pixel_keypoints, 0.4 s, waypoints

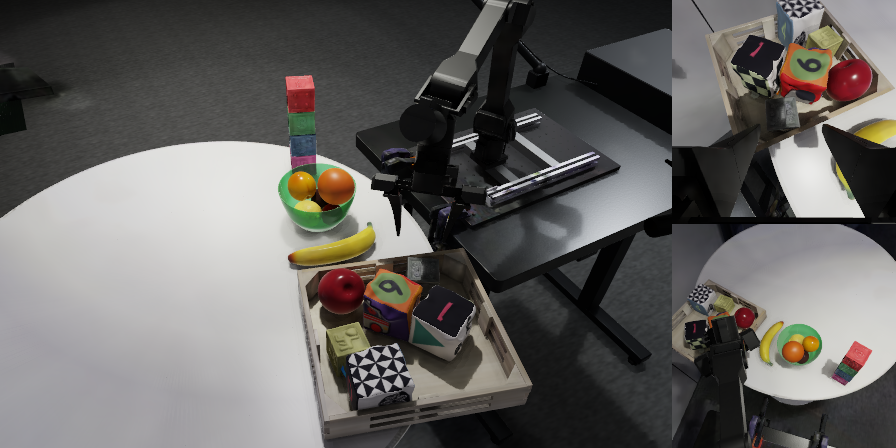R 145 15 927, -13 98 12, -97 -15 18, 72. Camera 741, 0 -74 -67

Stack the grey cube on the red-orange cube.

R603416495618527496567516493
